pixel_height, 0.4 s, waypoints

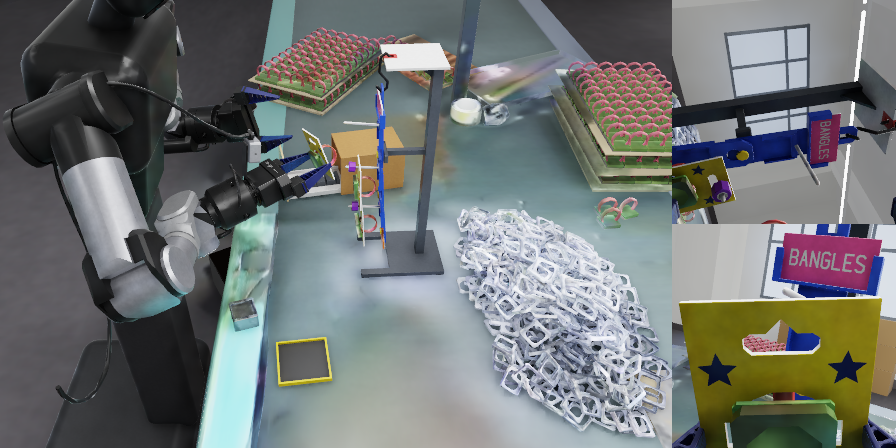R -41 657 1016, 83 -25 49, 46 -18 -87, 73. L -128 658 1194, 96 -21 -16, -22 -98 -3, 102. Camera 962, -1 63 78, 100 1 0

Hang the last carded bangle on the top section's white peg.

R328151312503507524487 L285115287495488524459
